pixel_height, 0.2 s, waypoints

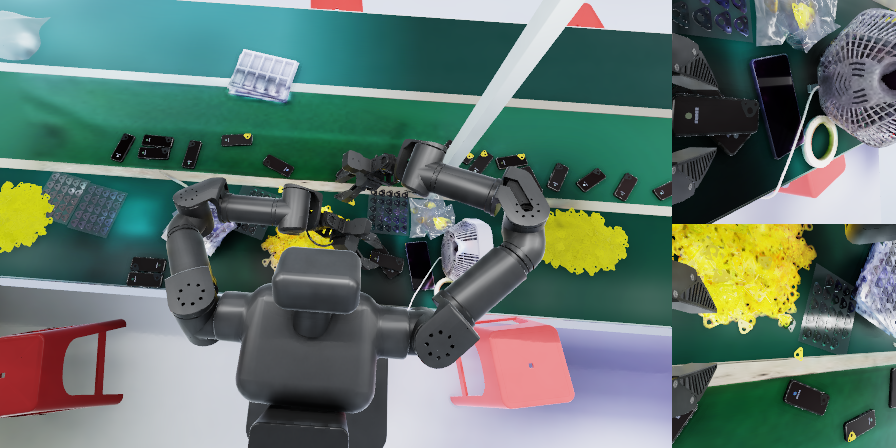R 25 1051 445, -57 82 5, 7 -1 100, 49. L 144 1110 237, 68 70 -21, -25 -4 -97, 57. Camera 1178, 1 96 30, 100 -1 0

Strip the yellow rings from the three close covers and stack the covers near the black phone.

R340189127500500500501 L377255076501500500499
